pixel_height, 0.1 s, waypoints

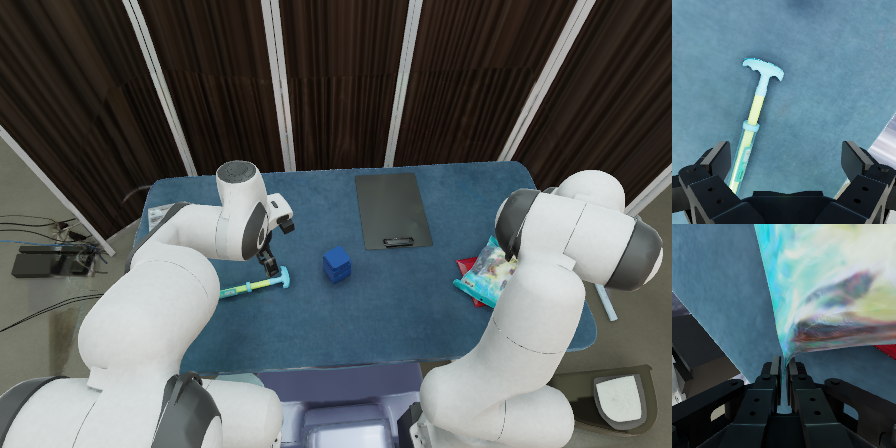R 506 1049 426, -45 79 -41, 64 61 46, 4. L -174 868 477, 0 100 -1, 55 0 -84, 85. Camera 1098, 1 83 56, 100 -1 0

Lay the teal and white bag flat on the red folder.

R512309049500501499496 L262260230500500500501
